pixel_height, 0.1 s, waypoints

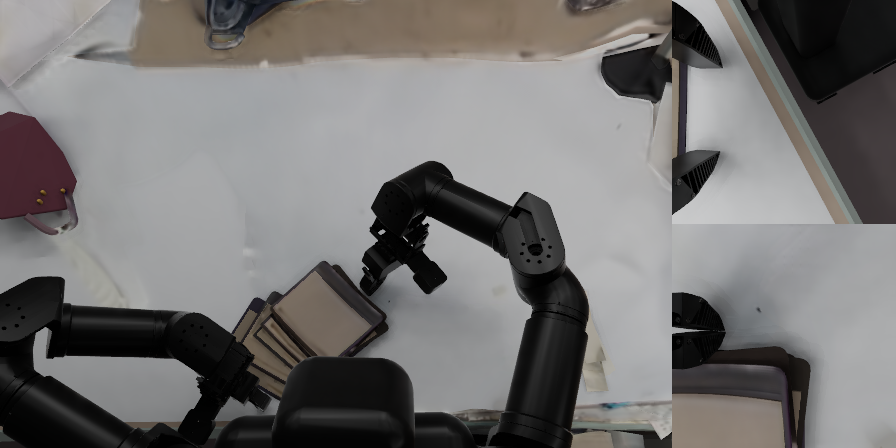R 50 1185 427, -26 94 -22, -71 -34 -62, 0. L -209 1199 207, 0 100 0, -87 0 50, 76. Camera 1198, -2 90 44, 100 2 0

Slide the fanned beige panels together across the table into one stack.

R368288013499500500500 L245393000500500500499
